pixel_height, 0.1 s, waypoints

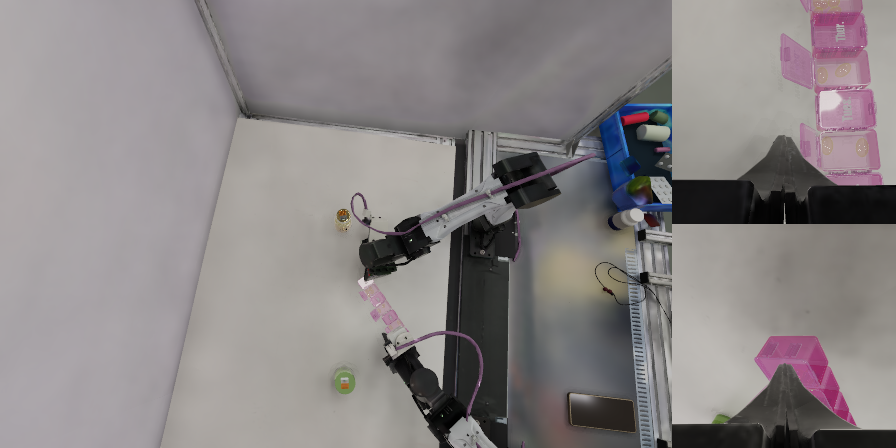R 88 1009 139, -39 92 -6, 91 40 14, 0. L 130 990 -20, -48 45 76, 84 -1 54, 0. Camera 1044, 0 96 27, 100 0 0

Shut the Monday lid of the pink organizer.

R368275026501499496500 L391333058500499500500
